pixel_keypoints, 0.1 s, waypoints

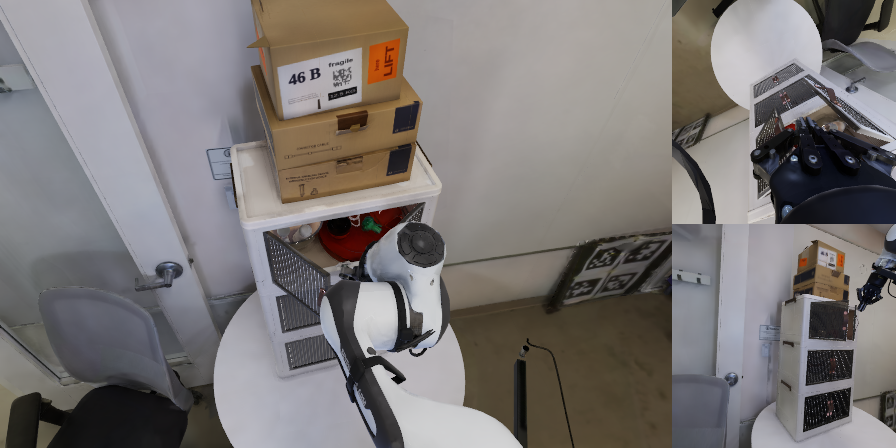R 53 131 900, -17 31 94, -95 -30 -8, 7. Camera 1492, 0 -68 -73

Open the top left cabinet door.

R523548541513567537505561537
